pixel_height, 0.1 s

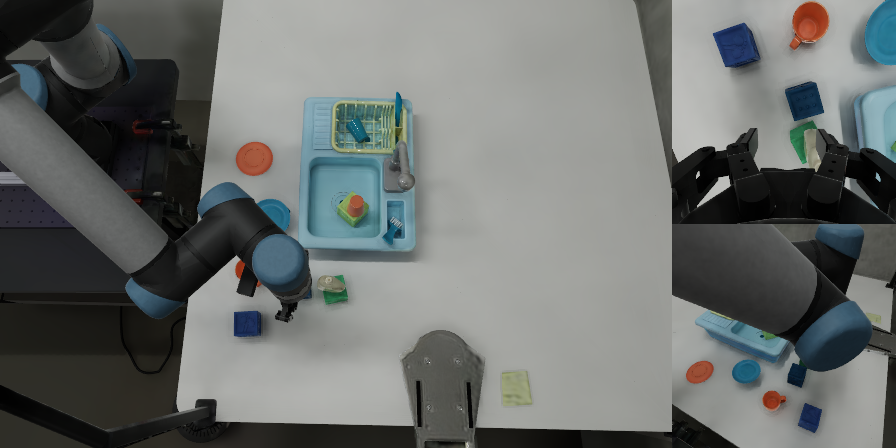R -82 909 134, -1 100 0, 25 0 97, 56. Camera 1095, 0 96 29, 100 0 0

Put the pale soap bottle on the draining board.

R296290189500500500501
